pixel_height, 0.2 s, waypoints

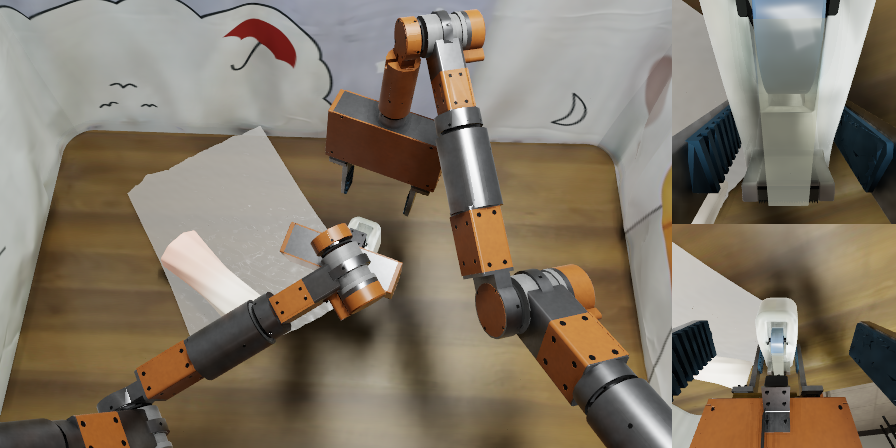R 61 869 440, -6 98 -17, 93 -1 -38, 88. L 19 967 353, 8 97 22, 93 1 -37, 53. Camera 1055, 0 91 41, 100 0 0

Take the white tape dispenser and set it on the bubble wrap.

R382190187499500500499 L342268089500496500459
